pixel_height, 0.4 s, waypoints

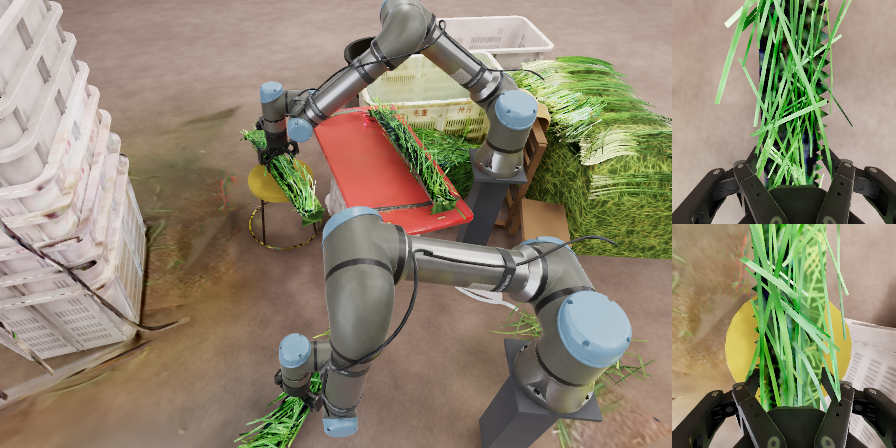R -208 983 1231, 0 100 0, 88 -1 48, 88. L -108 1237 477, 0 100 0, 84 0 -53, 88. Camera 1291, 0 72 69, 100 0 0

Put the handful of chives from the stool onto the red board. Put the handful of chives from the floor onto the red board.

R281168307500500500486 L300400053500500500487
